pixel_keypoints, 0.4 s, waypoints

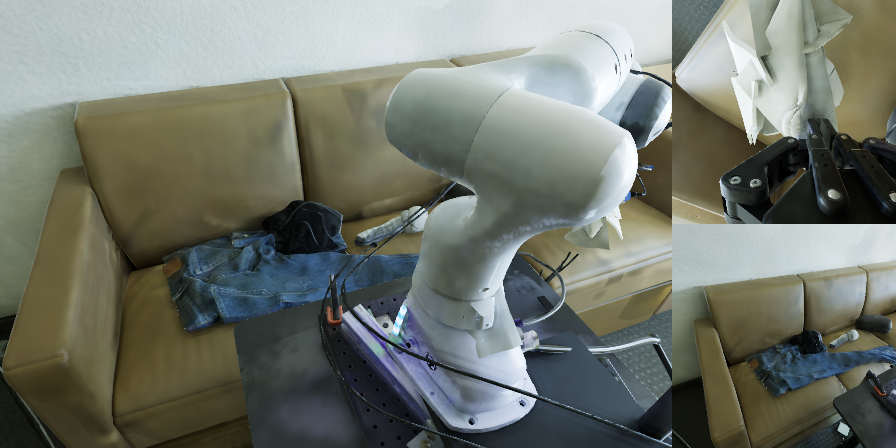R 723 -86 1234, 39 39 83, -89 -7 45, 9. Camera 918, 0 -76 -65

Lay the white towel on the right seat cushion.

R751430509751459510743460506
